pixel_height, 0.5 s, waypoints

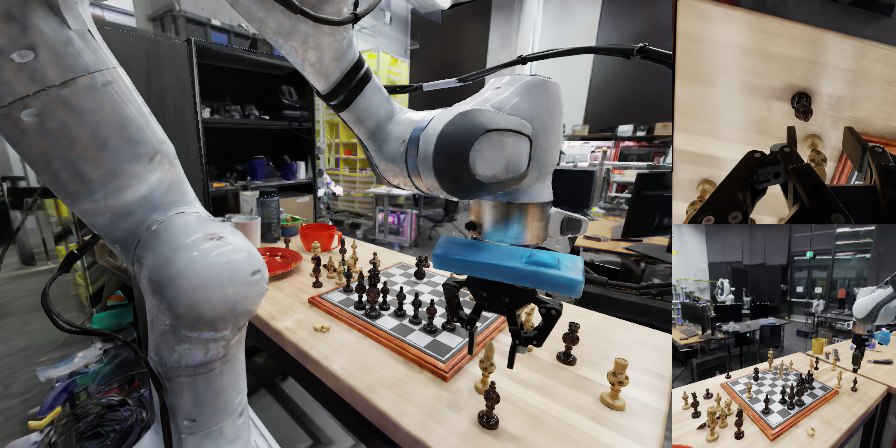R 209 277 385, 1 100 -1, -81 1 58, 41. Camera 387, 0 24 97, 100 0 0

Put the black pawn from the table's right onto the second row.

R491394048501494500499
